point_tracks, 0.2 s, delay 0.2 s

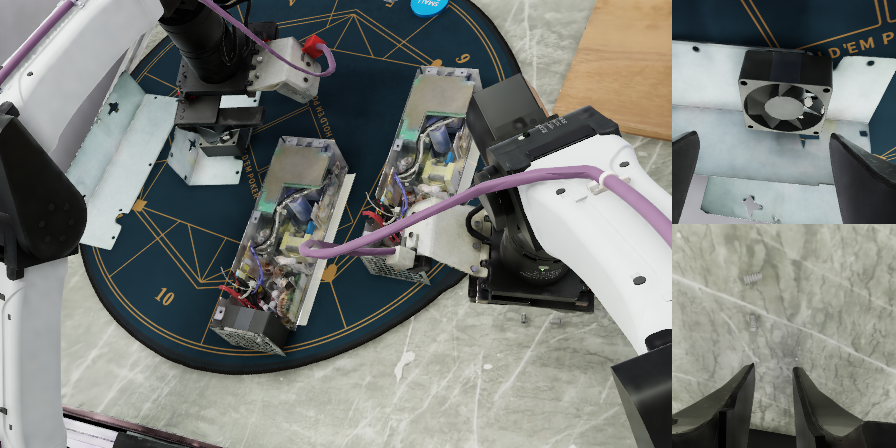R 204 62 672, 9 40 91, 13 -91 39, 21. L -142 -146 896, 23 37 90, -11 93 -35, 78. Camera 701, -31 -46 -83
0: (589.1, 241.5, 0.563)
1: (558.8, 313.2, 0.664)
2: (559.5, 270.3, 0.680)
10: (177.9, 46.1, 0.788)
11: (212.4, 139.5, 0.879)
12: (226.1, 69.9, 0.914)

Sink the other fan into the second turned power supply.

0: (590.0, 251.9, 0.570)
1: (557.4, 328.7, 0.667)
2: (556.8, 287.6, 0.685)
10: (179.2, 48.5, 0.792)
11: (211.9, 142.9, 0.881)
12: (226.6, 73.6, 0.917)
